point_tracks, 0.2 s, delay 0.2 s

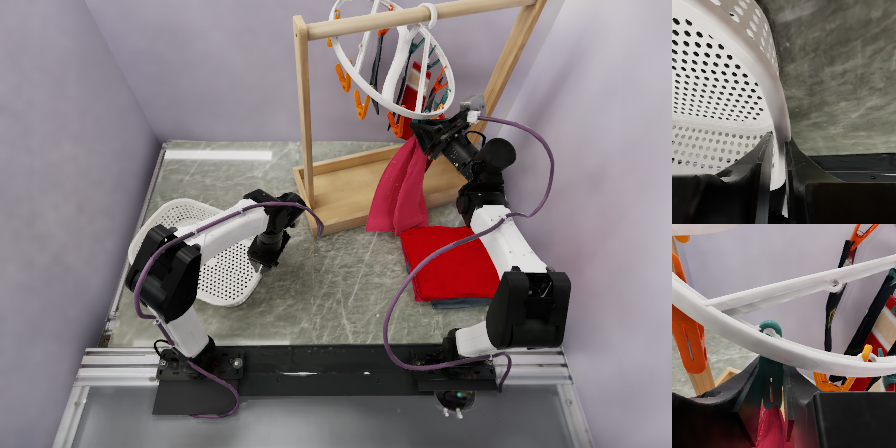R 181 -223 814, -62 -76 18, 77 -55 33, 15. L -192 114 946, -20 45 87, 90 43 -2, 11. Camera 957, 2 -52 -85
0: (454.7, 162.8, 0.792)
1: (412.2, 127.0, 0.809)
2: (423.2, 119.8, 0.820)
10: (262.4, 250.1, 0.842)
11: (266.7, 270.7, 0.946)
12: (256.1, 265.5, 0.946)

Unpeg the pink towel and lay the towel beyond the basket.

0: (453.9, 162.8, 0.792)
1: (413.8, 125.6, 0.811)
2: (420.0, 121.5, 0.818)
10: (262.0, 250.6, 0.843)
11: (264.2, 270.8, 0.947)
12: (257.2, 267.4, 0.947)
